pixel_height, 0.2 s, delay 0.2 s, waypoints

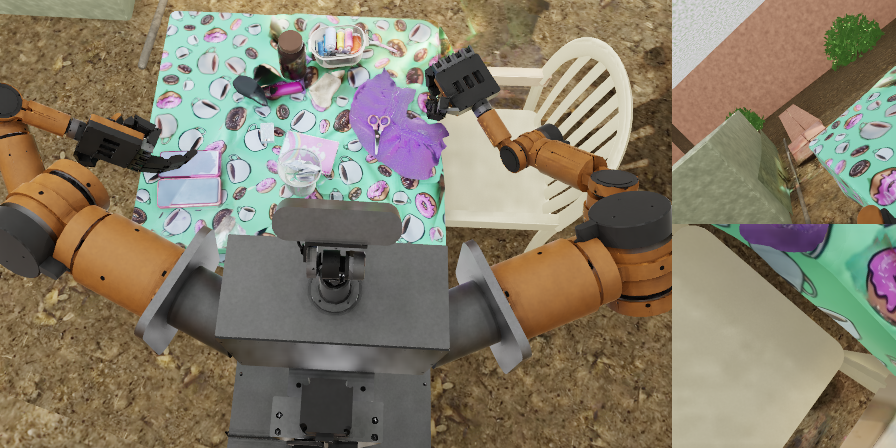R 275 1332 924, -26 95 17, -13 14 -98, 6, tips -96 -84 138, -80 -91 137, -51 -99 132, -37 -90 43, -19 -109 35. L -475 1230 758, 5 35 94, 100 -3 -4, 151, tips -94 46 167, -183 207 115, -160 232 110, -37 91 42, -19 109 34. Camera 1375, 1 93 37, 100 -1 0

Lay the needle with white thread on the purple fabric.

R430093045504497498499t499500500i500500500m500500500r499500499l500500499 Li500500500m501499501r500500500
